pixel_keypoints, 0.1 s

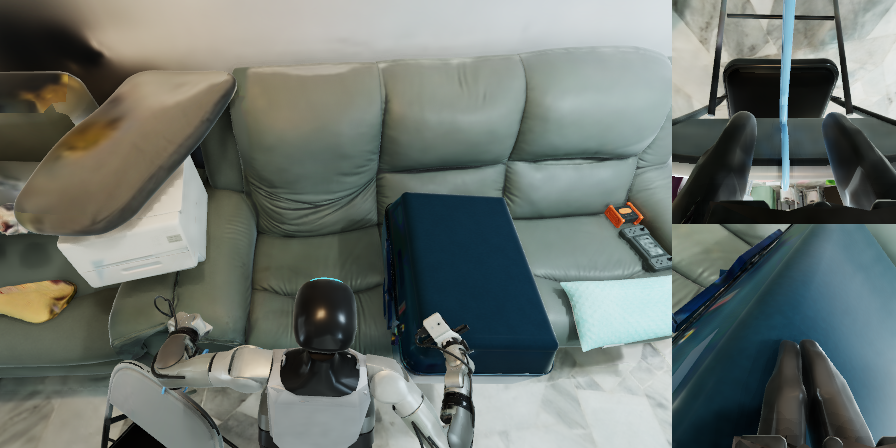R 284 264 1078, -9 -44 89, 79 -58 -21, 0. L -427 393 1093, -17 77 62, 85 43 -30, 42. Camera 1846, -1 -54 -84

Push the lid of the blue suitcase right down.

R615687496596643496602638496 L348669500361715499342695501
